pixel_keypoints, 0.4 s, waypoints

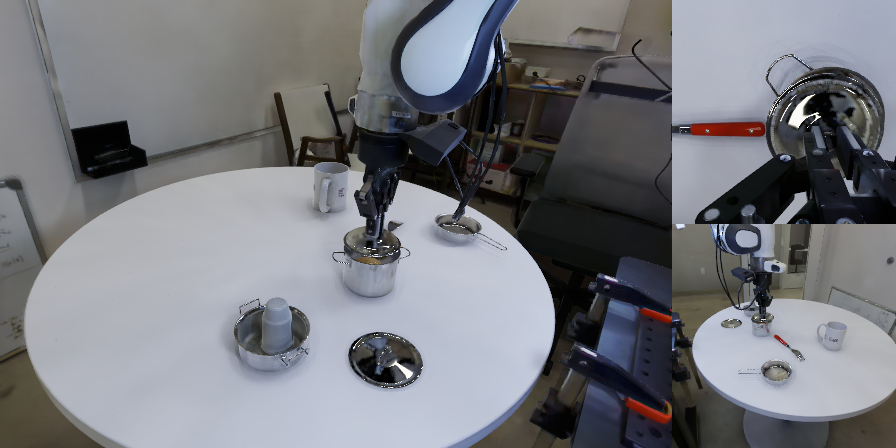R 62 6 660, -4 88 47, -48 39 -78, 15. Camera 414, 5 -88 -46

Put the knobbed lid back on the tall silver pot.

R545411508540512499536519516
